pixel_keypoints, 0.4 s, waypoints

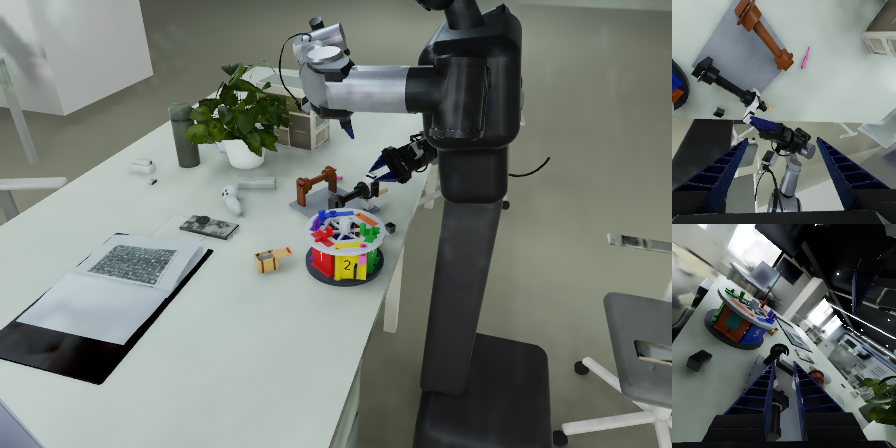R 115 -147 1523, -71 38 -59, -53 -84 10, 28. L 42 -291 1484, 25 59 77, -6 -78 62, 102. Camera 834, 0 -84 -54

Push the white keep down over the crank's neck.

R563412503540437504535423502 L504304500513331502516375498
